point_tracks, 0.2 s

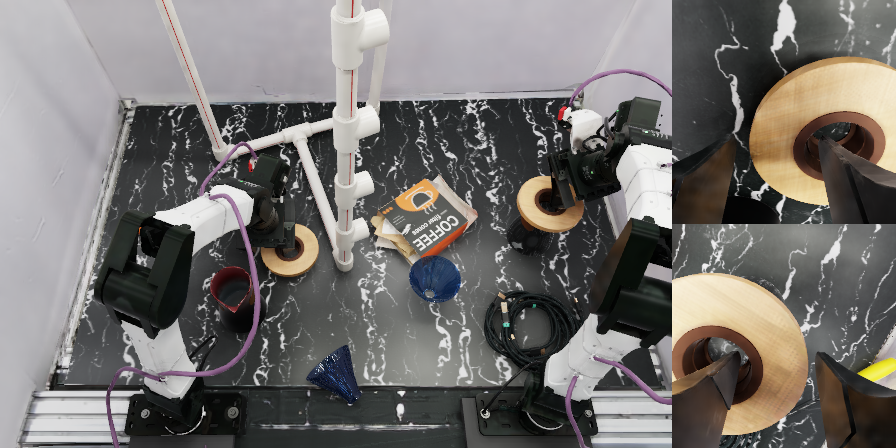R 441 -55 988, -15 5 99, 94 -30 16, 55. L -137 44 1071, 1 19 98, 100 0 -1, 61. Camera 976, -2 -50 -86
0: (610.5, 187.3, 0.870)
1: (550.6, 200.8, 0.982)
2: (585.0, 189.2, 0.994)
10: (260.9, 235.3, 0.954)
11: (289.4, 245.3, 1.071)
12: (250.3, 245.4, 1.072)

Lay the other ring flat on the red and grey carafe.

0: (610.5, 187.3, 0.870)
1: (550.4, 200.9, 0.982)
2: (585.2, 189.2, 0.994)
10: (261.0, 235.3, 0.954)
11: (288.6, 245.3, 1.071)
12: (251.4, 245.4, 1.072)
